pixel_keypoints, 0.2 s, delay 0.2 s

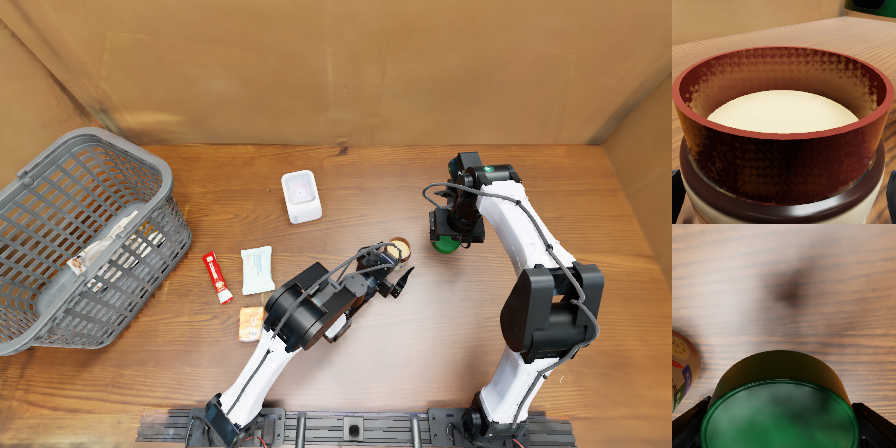R 264 33 831, -1 44 90, 100 8 -3, 68. L 150 87 893, 69 -57 44, 72 61 -33, 96. Camera 858, -1 -47 -88

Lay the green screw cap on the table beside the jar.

R618514586589546571619546574 L523595447575570443536522449
